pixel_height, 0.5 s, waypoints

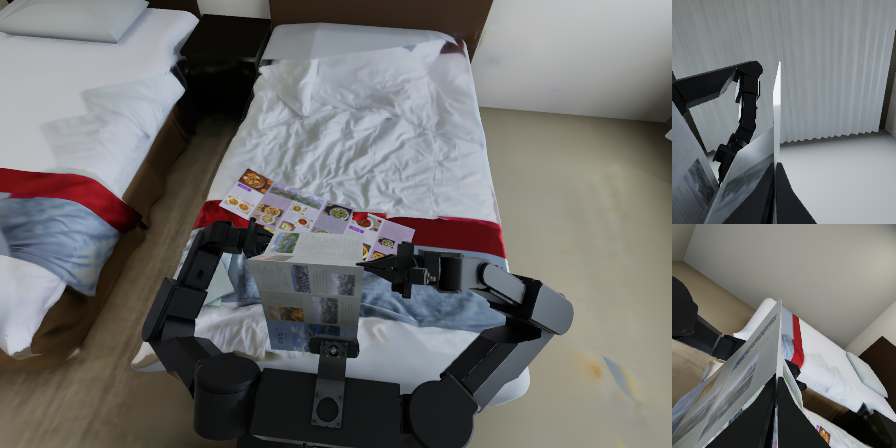R 66 602 321, -100 2 7, 5 -57 82, 2. L -123 822 511, 100 -1 -8, 8 -13 99, 1. Camera 1152, 2 82 57, 100 -3 0

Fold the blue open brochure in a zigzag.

R361278502500501498498 L280224384511499498499
